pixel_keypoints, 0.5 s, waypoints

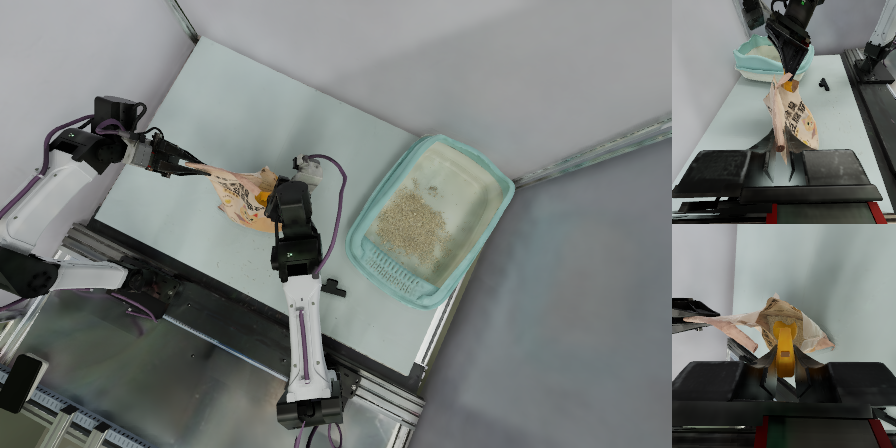R -147 -62 691, -36 -59 72, 82 16 54, 21. L -309 -129 670, 96 27 10, -28 96 2, 11. Camera 907, 1 -11 -99

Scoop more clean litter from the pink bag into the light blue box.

R451507517437457518444461501 L318397502369426501371414502
